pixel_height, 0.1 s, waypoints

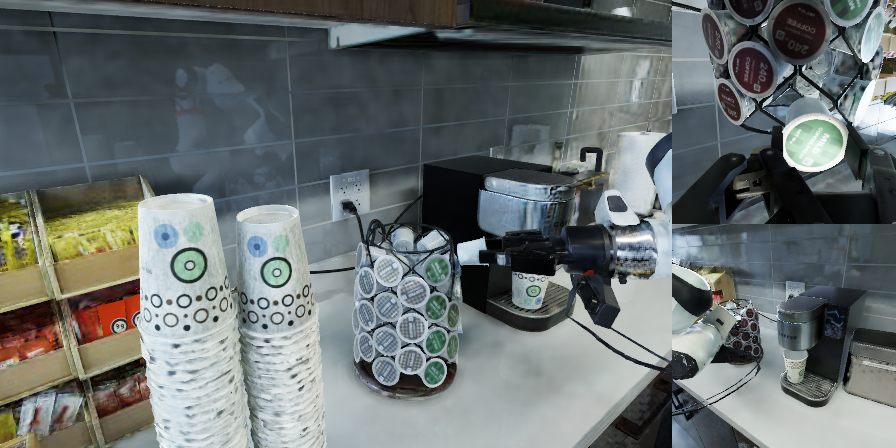R 235 257 601, -94 11 31, -31 -2 -95, 47. Camera 514, -1 32 95, 100 4 0

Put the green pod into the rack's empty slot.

R472254247501499498490
